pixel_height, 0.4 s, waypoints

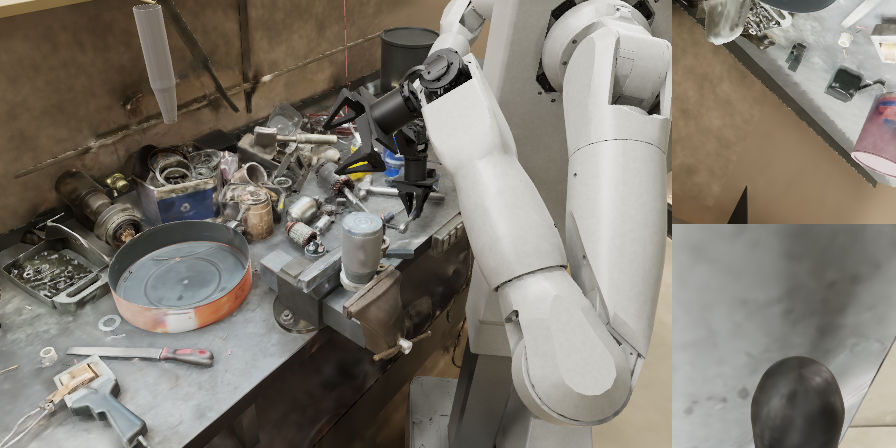R 206 779 1122, 2 94 -33, 87 -18 -47, 21. L 0 403 771, -79 61 12, 21 44 -87, 89. Camera 833, 0 59 81, 100 0 0

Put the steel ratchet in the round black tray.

R401189138489531498479
